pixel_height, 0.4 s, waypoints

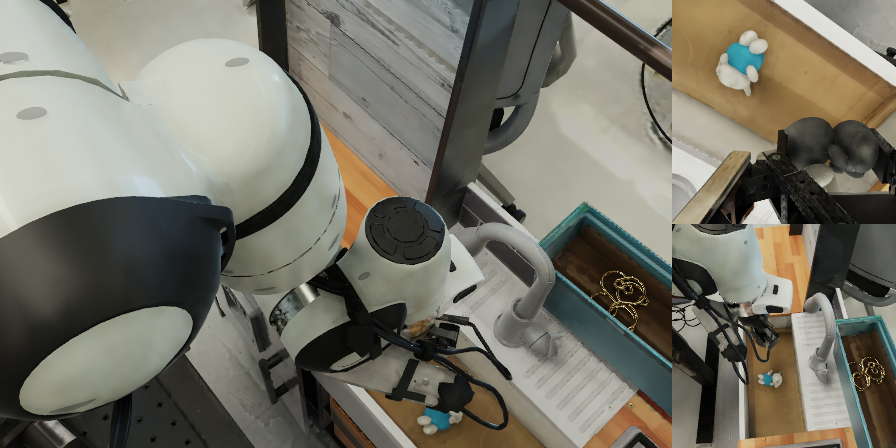R 78 889 315, 6 100 4, -96 5 27, 58. Camera 1033, 0 87 49, 100 0 0

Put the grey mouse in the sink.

R402359072503500497459
